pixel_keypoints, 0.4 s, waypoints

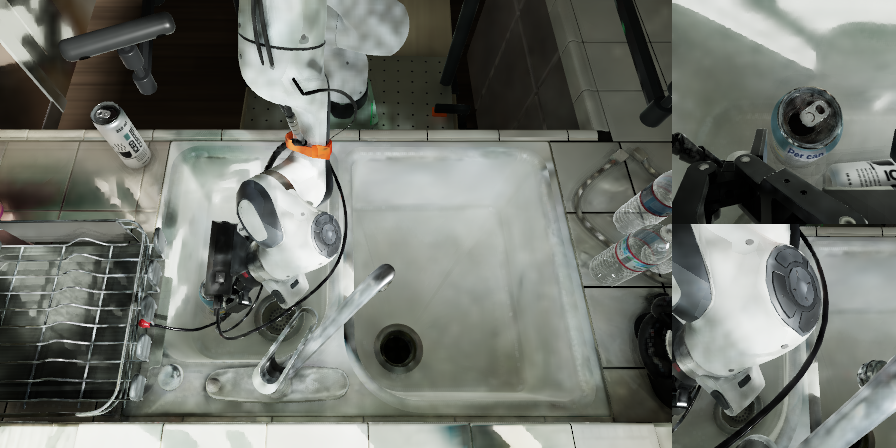R -233 119 935, -64 31 70, 1 -91 41, 88. Camera 839, 0 -41 -91

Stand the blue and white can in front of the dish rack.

R406584556375640551380568548
